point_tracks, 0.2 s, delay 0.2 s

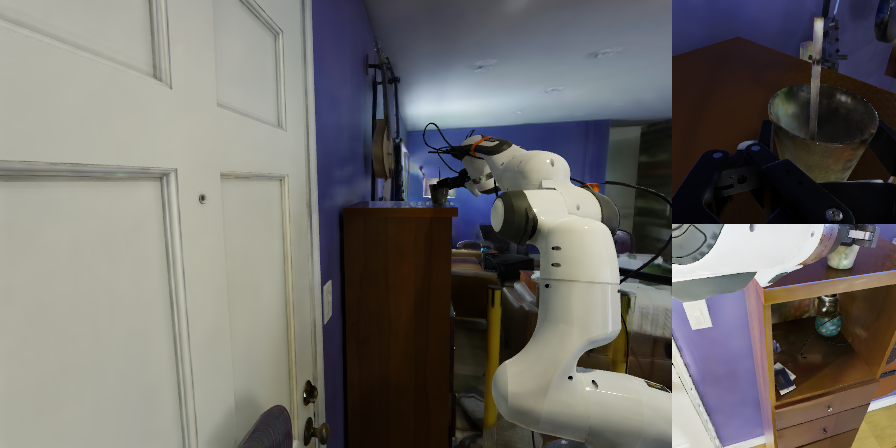R 411 -141 1309, -45 18 88, 88 -9 47, 73. Camera 100, -3 -99 -13
0: (466.3, 178.5, 1.204)
1: (433.0, 188.1, 1.287)
2: (450.5, 187.1, 1.330)

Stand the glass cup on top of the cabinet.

0: (462.6, 178.7, 1.217)
1: (432.8, 187.5, 1.306)
2: (442.4, 187.1, 1.333)
